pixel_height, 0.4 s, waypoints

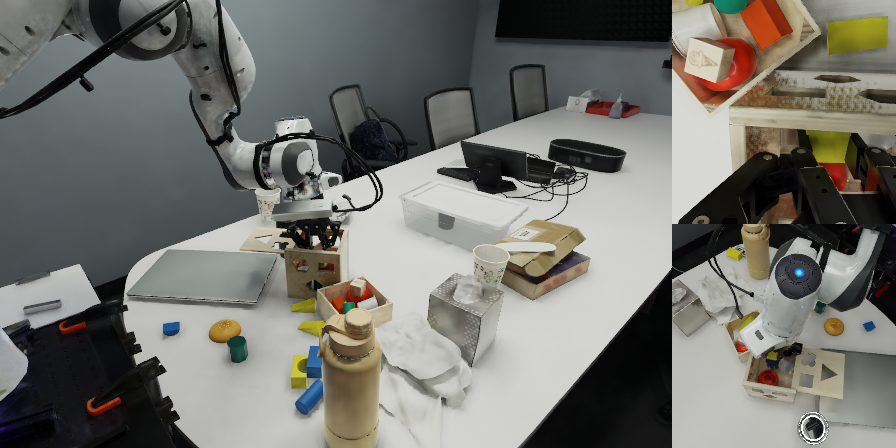R -47 535 901, 15 99 -4, -97 16 16, 29. Camera 646, -1 44 90, 100 1 0

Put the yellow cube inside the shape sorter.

R320257104501500498471
